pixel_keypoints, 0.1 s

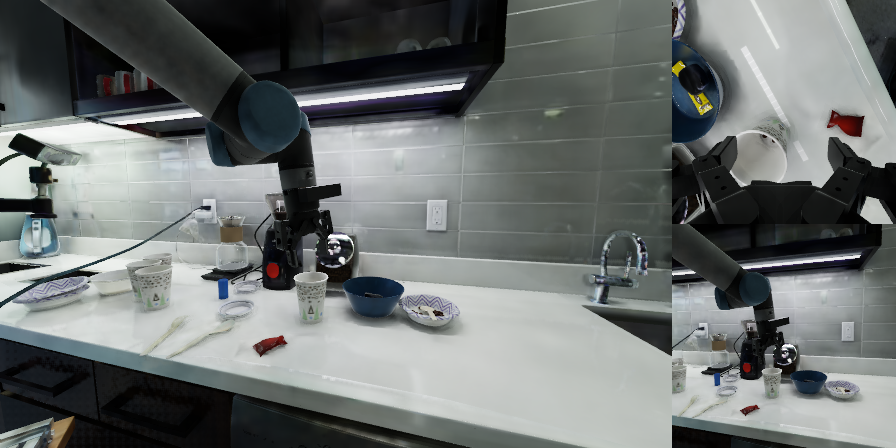R -59 74 525, 12 97 19, -69 22 -69, 80. Camera 310, 0 -100 -10

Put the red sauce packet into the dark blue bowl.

R449494476474565462437584477
